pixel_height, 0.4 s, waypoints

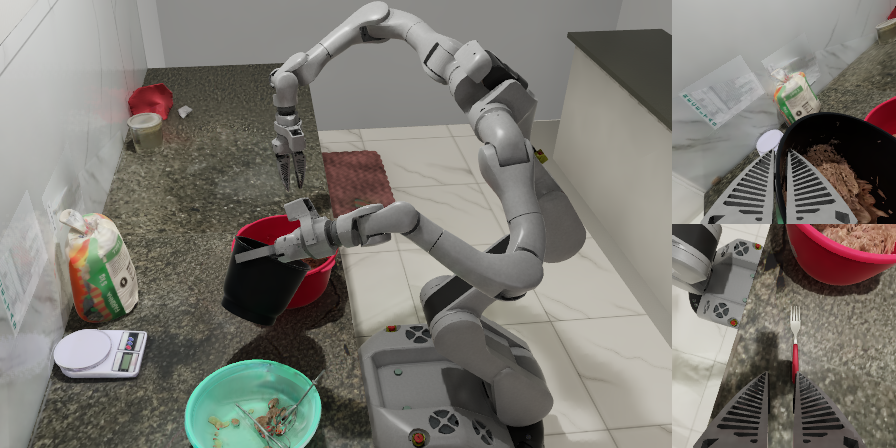R -136 1141 1887, 6 99 -13, -93 0 -38, 33. L -217 978 1292, -88 43 22, 42 45 79, 14. Camera 1289, 0 56 83, 100 0 0

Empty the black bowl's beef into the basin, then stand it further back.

R293185148500500500501 L243255317500500502486
